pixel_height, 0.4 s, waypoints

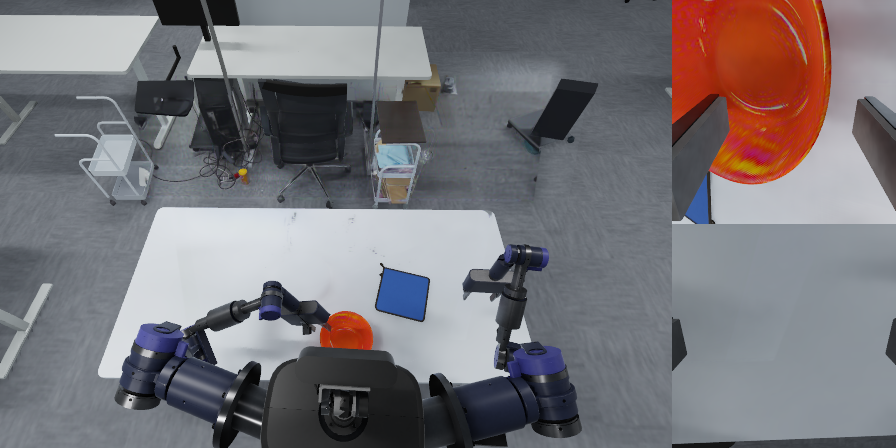R 511 1232 525, 1 100 -1, 100 -1 -6, 90. L -62 1283 429, 44 89 -10, -88 45 11, 57. Camera 1397, 0 82 57, 100 1 0

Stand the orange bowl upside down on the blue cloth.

L320327095505510499482
